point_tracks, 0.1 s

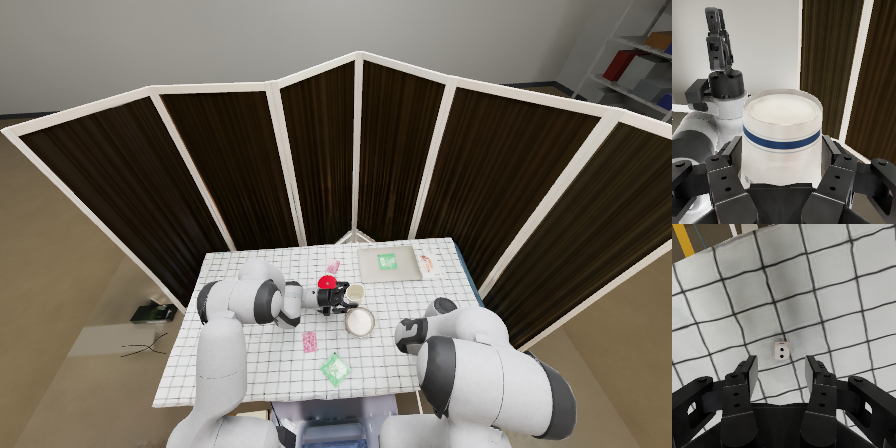R 340 471 1038, 3 68 73, -97 -16 19, 42. L 81 295 1082, 95 -11 -28, 11 -73 67, 64. Camera 1158, -3 -68 -73
0: (430.0, 332.7, 0.950)
1: (431.2, 346.4, 1.032)
2: (414.9, 342.5, 1.044)
10: (328.1, 297.5, 1.116)
11: (356.5, 287.3, 1.110)
12: (355.2, 306.1, 1.054)

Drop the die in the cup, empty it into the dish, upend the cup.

0: (429.9, 332.6, 0.951)
1: (431.1, 346.4, 1.032)
2: (414.9, 342.4, 1.044)
10: (327.7, 296.7, 1.116)
11: (356.1, 286.4, 1.111)
12: (354.8, 305.2, 1.054)
